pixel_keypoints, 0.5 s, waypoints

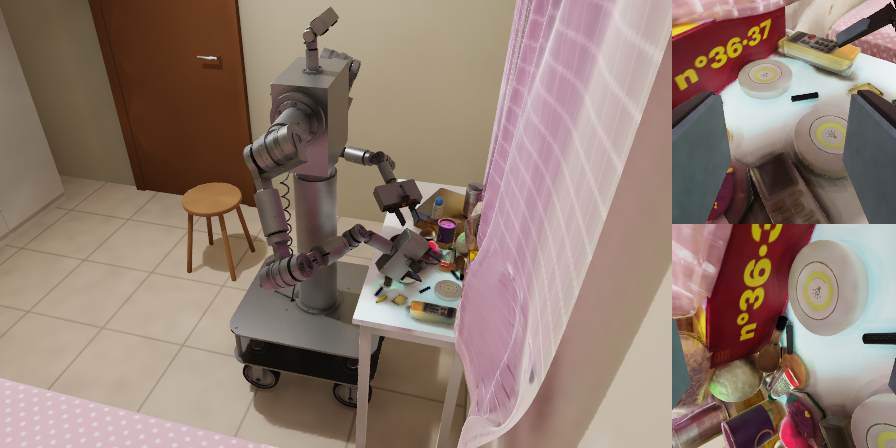R 284 137 1588, 77 40 50, -60 73 33, 80. L 255 -14 1750, 33 82 -47, -93 20 -30, 44. Base. Camera 1138, 0 -83 -56

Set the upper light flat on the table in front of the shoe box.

done
